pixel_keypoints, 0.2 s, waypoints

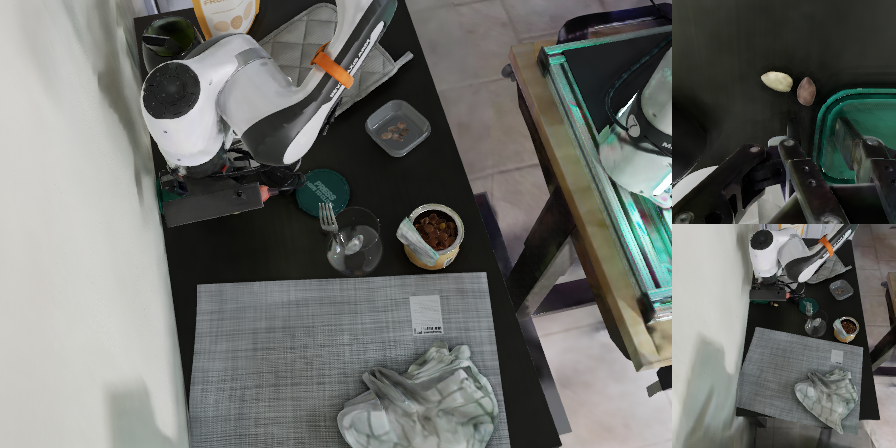R -198 -54 1162, -3 28 96, -98 19 -8, 33. Camera 1039, 0 -43 -90

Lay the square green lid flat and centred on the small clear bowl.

R365409502382447501370450503
